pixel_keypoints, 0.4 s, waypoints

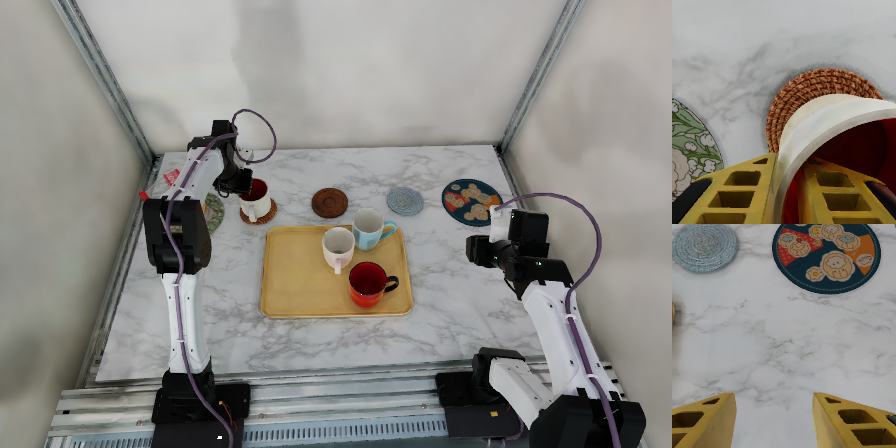R 337 46 869, -2 -16 99, 100 -2 2, 39. L -264 -93 1057, 4 28 96, 99 13 -8, 8. Camera 897, 1 -57 -82

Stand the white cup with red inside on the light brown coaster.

R670549500635530500657530500 L395423510411450509404448509
